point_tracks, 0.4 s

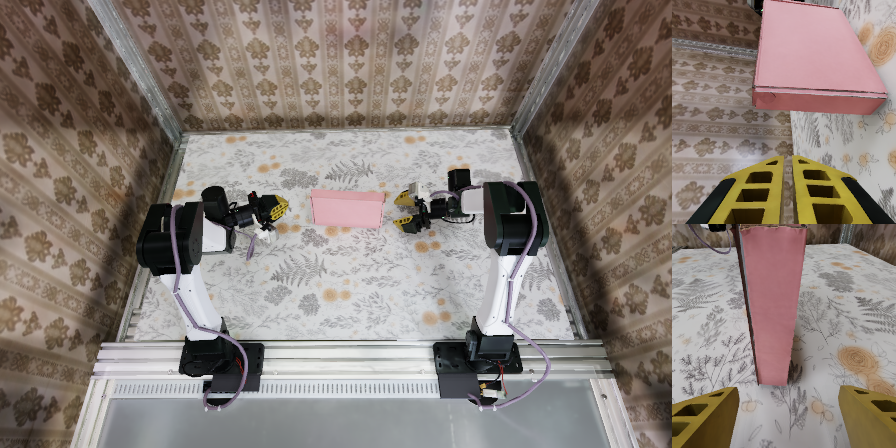R 175 -34 1047, -94 6 35, 12 -86 49, 61. L -142 -54 1009, 91 -30 29, -2 67 74, 0. Camera 946, -3 -50 -86
0: (441.5, 208.7, 1.006)
1: (397.1, 224.3, 1.027)
2: (398.3, 200.2, 1.067)
10: (240.7, 217.1, 0.974)
11: (284.3, 206.8, 1.016)
12: (283.6, 201.6, 1.002)

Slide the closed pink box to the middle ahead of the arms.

0: (439.4, 208.3, 1.002)
1: (395.0, 224.3, 1.014)
2: (395.4, 200.9, 1.060)
10: (240.7, 216.8, 0.974)
11: (284.2, 206.4, 1.016)
12: (283.6, 201.3, 1.001)
